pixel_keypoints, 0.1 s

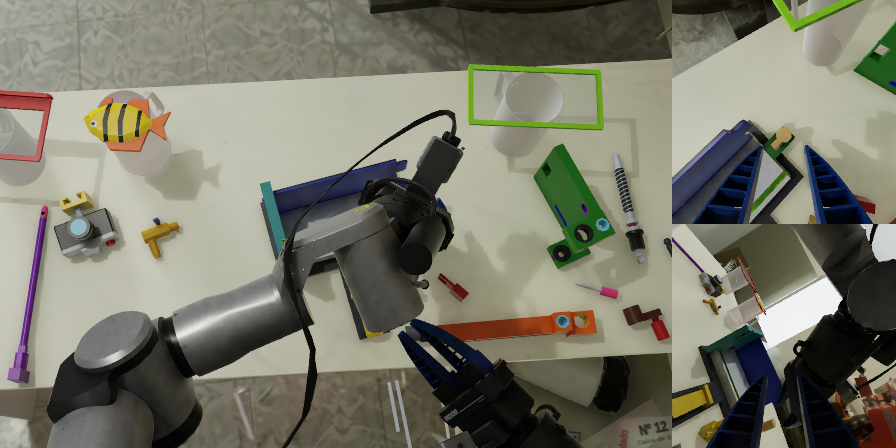R 94 129 953, -72 -68 13, 36 -53 -77, 29. L 112 -35 1077, 28 -28 92, 87 47 -12, 41. Camera 1125, 0 -28 -96

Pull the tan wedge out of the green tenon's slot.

R654770500570676502590648498 L566498506606477505563443505
